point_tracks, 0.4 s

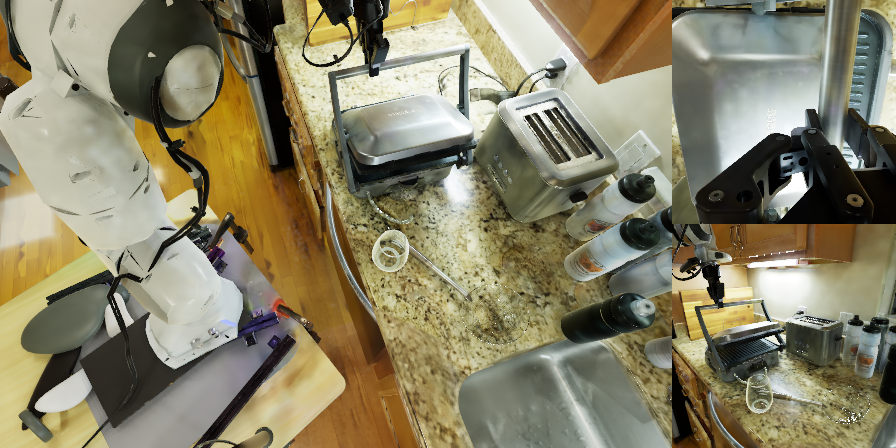R 78 -342 809, 8 57 82, -29 -77 57, 21. Camera 871, 0 -43 -90
0: (371.6, 10.2, 0.711)
1: (374.8, 72.6, 0.797)
2: (368.4, 62.7, 0.821)

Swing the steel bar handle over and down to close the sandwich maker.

0: (364.1, 15.0, 0.782)
1: (367.1, 72.7, 0.862)
2: (364.4, 69.3, 0.875)
